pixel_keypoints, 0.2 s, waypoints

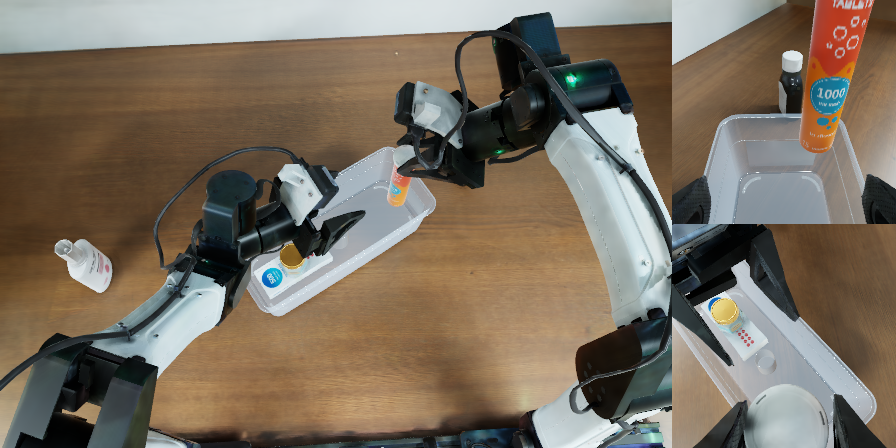R 93 -85 709, -70 18 69, 11 -93 35, 36. L 12 -38 786, 83 -36 43, 51 79 -33, 69. Camera 893, 0 -36 -93

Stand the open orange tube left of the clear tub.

R656360500572411509573391491 L436474502531495468511405472
